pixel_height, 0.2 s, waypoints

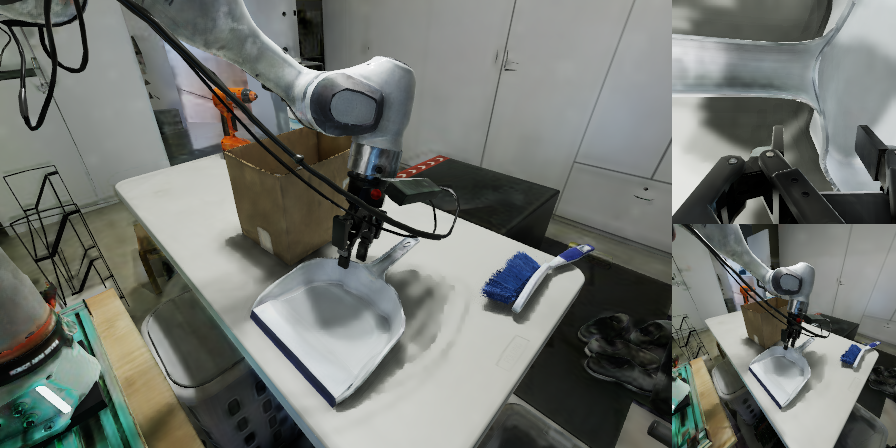R 21 400 498, -20 95 -24, -61 -31 -73, 56. Camera 460, -2 54 84, 100 3 0

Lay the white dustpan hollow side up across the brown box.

R349269042500501500496
